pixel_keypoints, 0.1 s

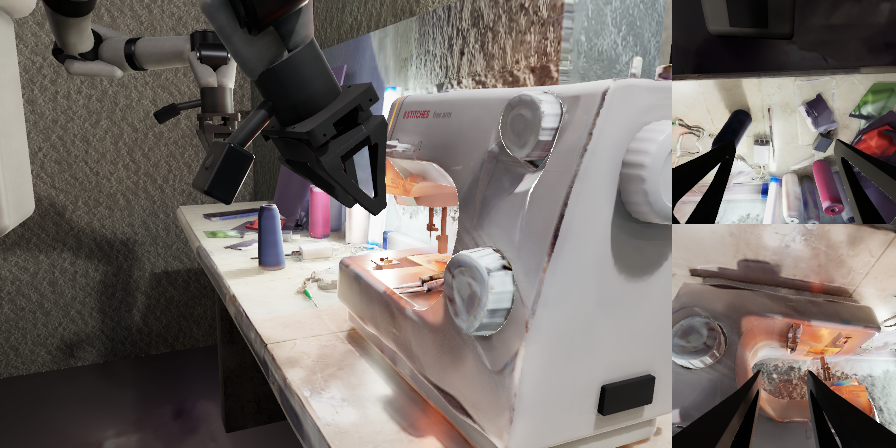R 22 -23 442, 47 77 43, -49 -18 86, 39. L -213 -111 936, 1 98 20, -35 -19 92, 89. Camera 256, 0 -98 -20

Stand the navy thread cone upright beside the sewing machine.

R455276500545469495507454504 L383321495384416499394426500
